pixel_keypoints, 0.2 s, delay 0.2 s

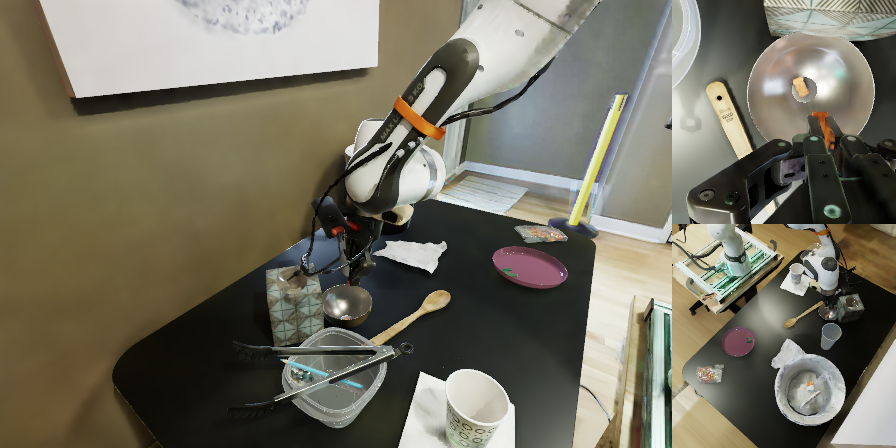R 40 123 725, -12 90 43, -25 -44 86, 8. Camera 567, -3 -88 -47

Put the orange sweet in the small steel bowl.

R522510497516586500513578493
